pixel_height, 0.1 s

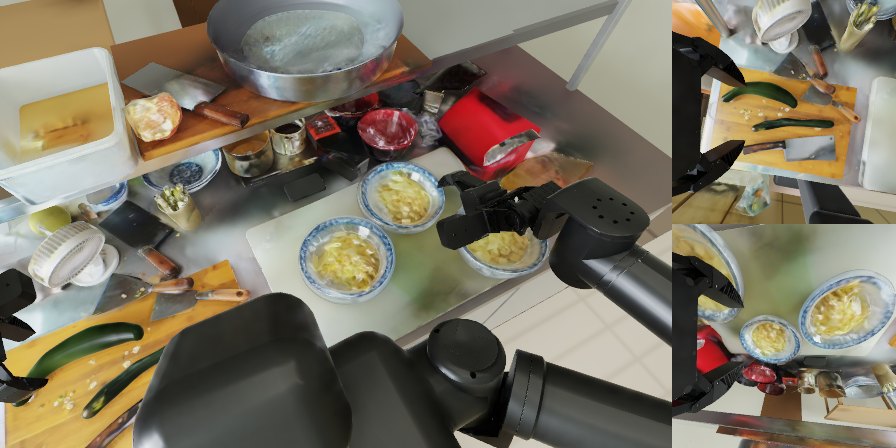R 233 628 461, -27 77 58, -35 -64 68, 88. L -493 629 146, 10 99 9, 58 1 -81, 89. Camera 819, 0 83 55, 100 0 0

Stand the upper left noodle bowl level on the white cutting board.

done
